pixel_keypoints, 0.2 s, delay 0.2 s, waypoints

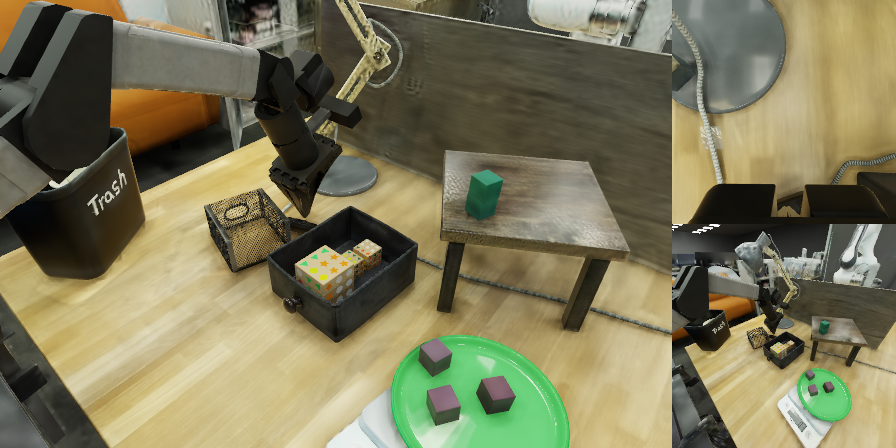R -53 -21 739, 30 55 78, 72 41 -56, 0. Camera 468, -2 -80 -60

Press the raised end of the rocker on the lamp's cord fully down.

R438425510462493507470500507
